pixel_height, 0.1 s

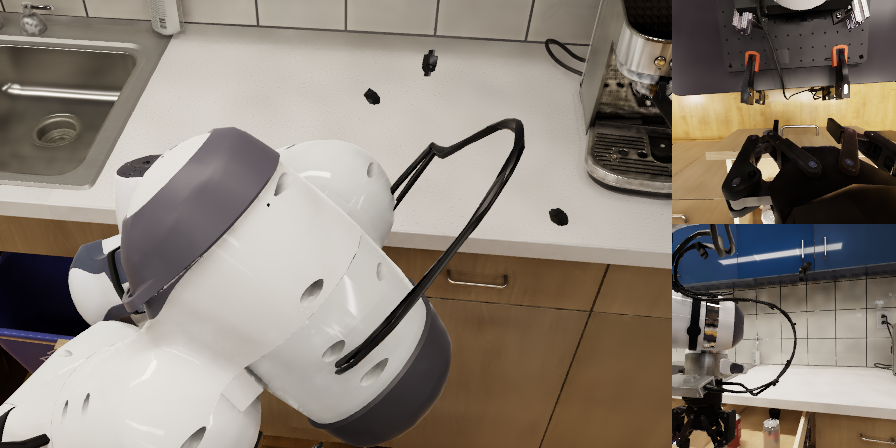R -209 873 578, 1 98 -19, -99 3 12, 78. Camera 1062, 0 70 71, 100 0 0

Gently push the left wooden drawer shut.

R181379193502500504501
